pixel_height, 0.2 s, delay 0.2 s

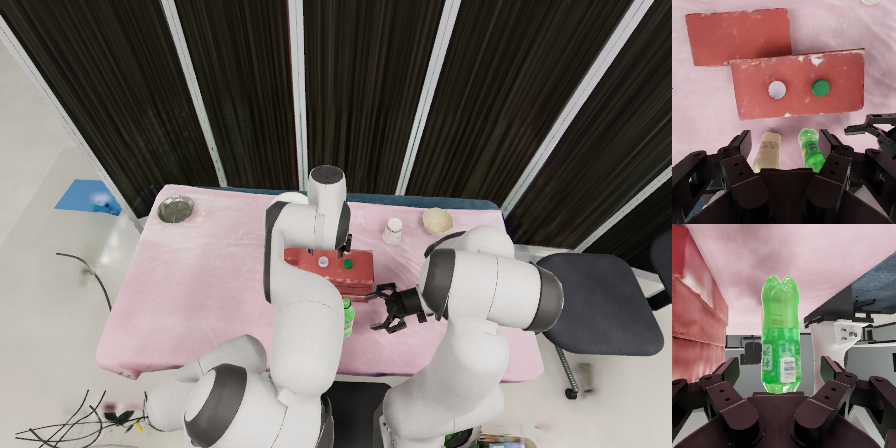R 132 1071 418, -93 34 -14, 15 0 -99, 85. L -3 917 534, 0 100 0, 99 0 -13, 70. Camera 1204, 2 82 57, 100 -3 0

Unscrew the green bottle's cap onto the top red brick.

done
